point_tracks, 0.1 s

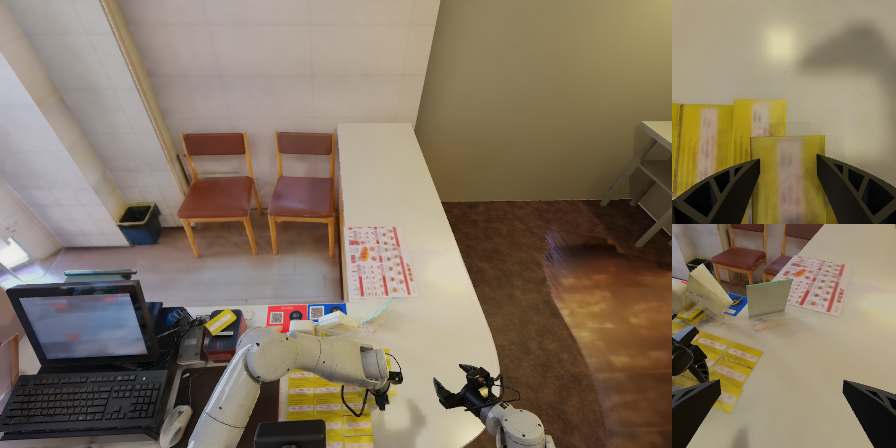R 329 439 952, -33 -15 93, 91 -30 28, 89. L 154 554 1088, 25 64 72, 9 73 -68, 51. Camera 1217, 1 -70 -72
0: (480.8, 403.6, 0.840)
1: (434.2, 384.3, 0.937)
2: (465.2, 368.2, 0.967)
10: (376.6, 381.2, 1.001)
11: (384.6, 403.9, 1.064)
12: (380.7, 380.7, 1.112)

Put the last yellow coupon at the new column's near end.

0: (480.8, 403.6, 0.840)
1: (434.2, 384.3, 0.937)
2: (465.2, 368.3, 0.967)
10: (386.3, 388.2, 0.986)
11: (393.8, 411.5, 1.046)
12: (390.7, 389.2, 1.092)
